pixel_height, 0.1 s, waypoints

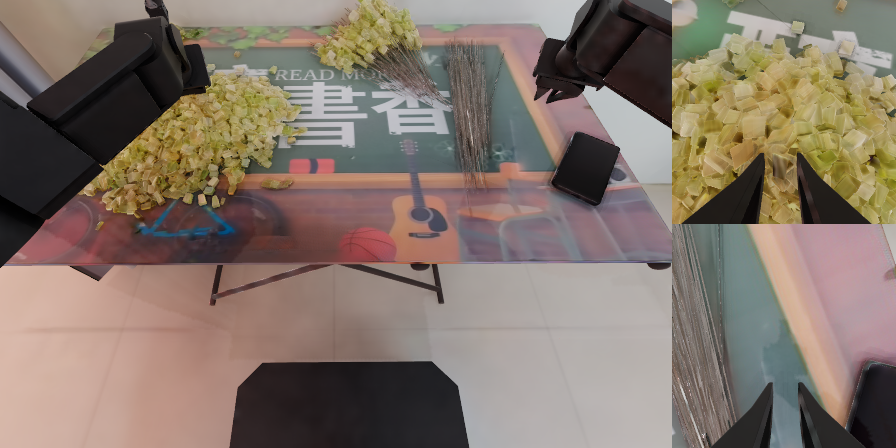R 388 368 488, 13 94 32, 92 0 -38, 19. L -282 367 515, -15 80 58, 97 0 26, 25. Base. Camera 441, -1 87 50, 100 1 0

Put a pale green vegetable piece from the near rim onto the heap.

R544095072500500500501 L191088074499499500501 B500500500
